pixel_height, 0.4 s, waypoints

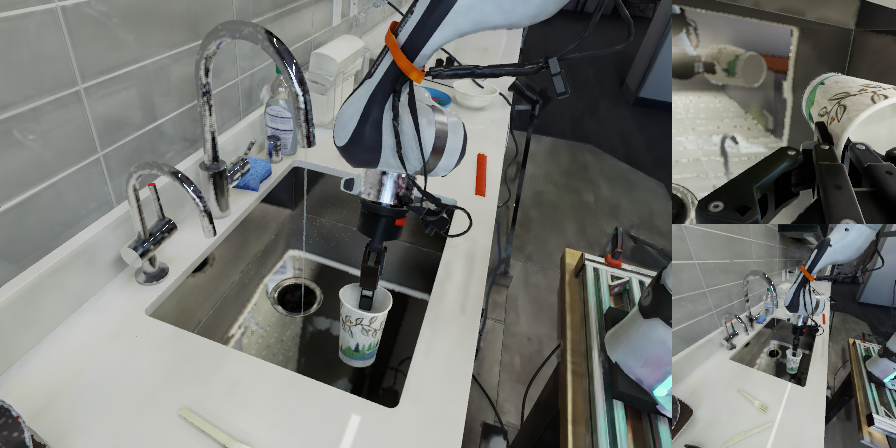R 86 537 506, -11 88 -45, -22 -47 -86, 7. Camera 708, 4 60 80, 100 -7 0

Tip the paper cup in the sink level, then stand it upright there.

R371299182499501499499
